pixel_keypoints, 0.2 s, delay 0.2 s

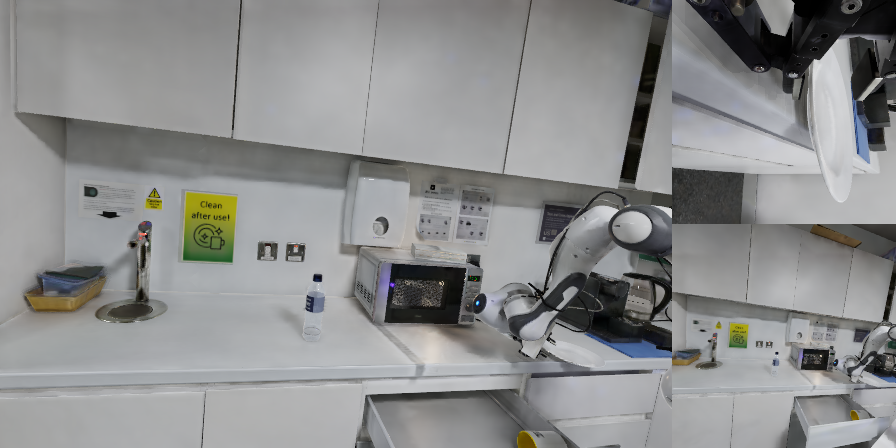R 738 432 1130, 82 52 24, 53 -85 2, 43. Camera 509, 11 -99 -11

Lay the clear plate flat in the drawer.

R691667509709701512720675512
